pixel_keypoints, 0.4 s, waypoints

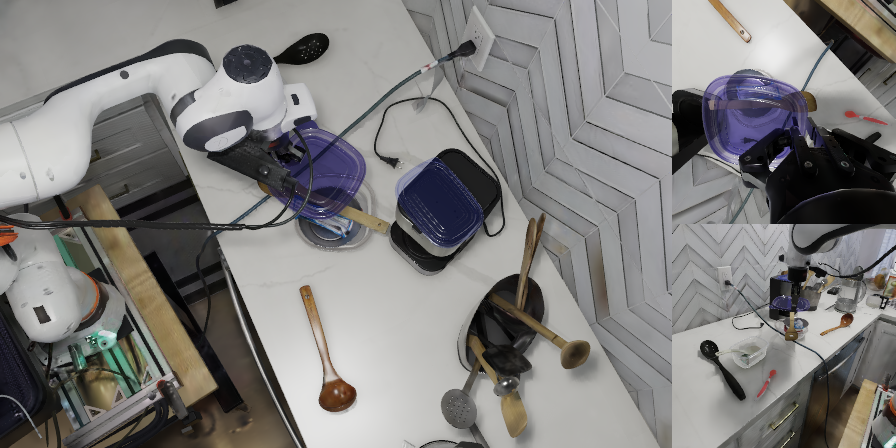R -114 -123 1260, 3 31 95, -89 -42 17, 20. Camera 1366, 0 -30 -95

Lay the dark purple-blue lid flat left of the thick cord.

R448237548456290546448283543
